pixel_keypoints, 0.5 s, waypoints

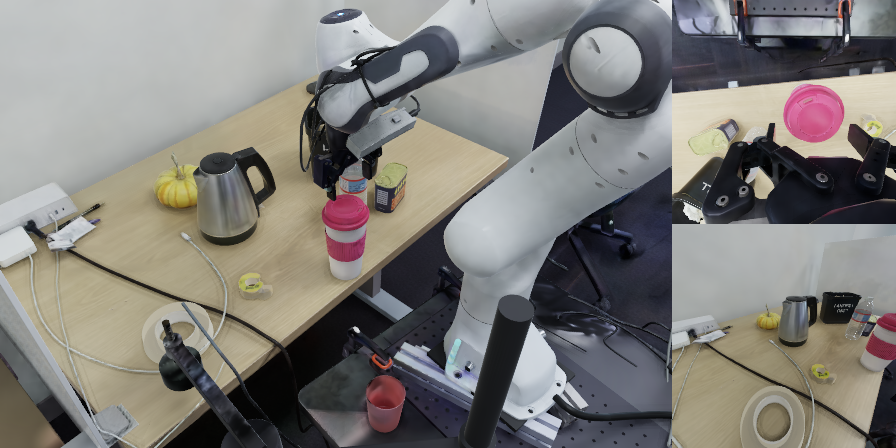R 27 -69 1133, 6 74 67, -76 47 -45, 89. Camera 915, -1 -75 -66

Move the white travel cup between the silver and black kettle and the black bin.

R510401522530459521489493518
